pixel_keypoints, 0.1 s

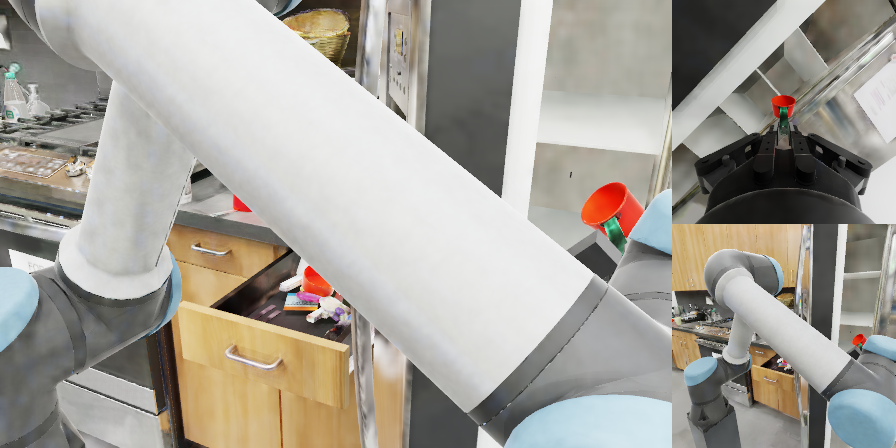R 276 38 570, 43 -37 82, 59 -57 -57, 14. Camera 496, 0 -93 -37

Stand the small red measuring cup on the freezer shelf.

R793488667785444636802430654
